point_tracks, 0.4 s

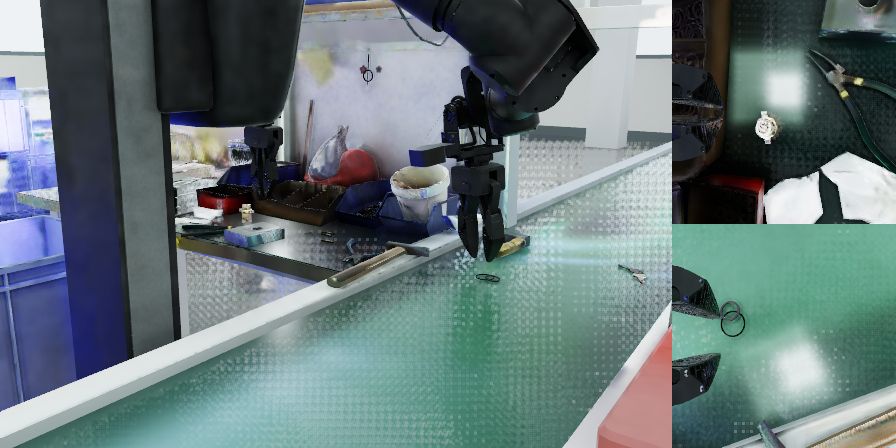R 260 54 1157, 10 97 24, -48 -16 86, 35. L -175 -77 1590, 0 97 24, -79 -15 60, 9. Camera 364, 0 -97 -24
0: (478.3, 188.3, 1.129)
1: (492.2, 257.2, 1.133)
2: (471.4, 251.0, 1.181)
10: (263.8, 143.7, 1.561)
11: (260.6, 191.8, 1.599)
12: (269.2, 193.2, 1.581)

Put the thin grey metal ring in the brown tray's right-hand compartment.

0: (498.6, 193.4, 1.101)
1: (505.7, 265.0, 1.106)
2: (483.4, 256.9, 1.153)
10: (263.8, 143.7, 1.561)
11: (262.0, 192.0, 1.596)
12: (267.8, 193.0, 1.584)
